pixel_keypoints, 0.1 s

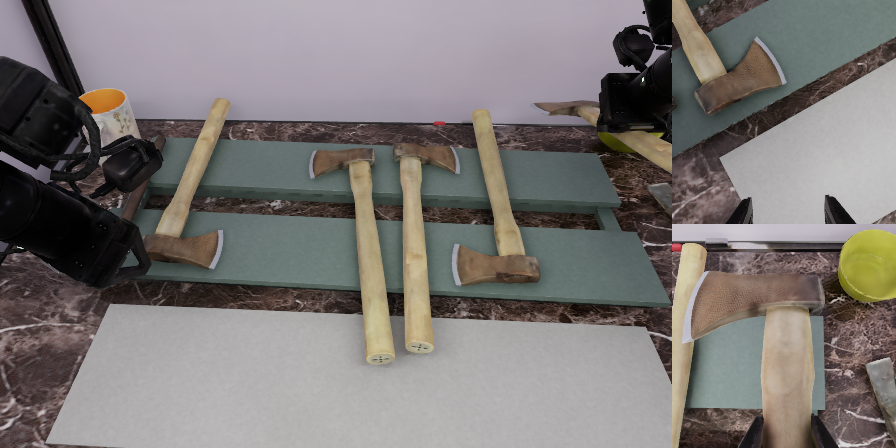R 393 -142 705, 5 18 98, 100 1 -6, 28. L -227 35 536, 25 34 91, 85 37 -37, 42. Camera 562, -1 -71 -70

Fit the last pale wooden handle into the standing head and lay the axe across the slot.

R824299504768354502782354504 L202491499309565501272534498
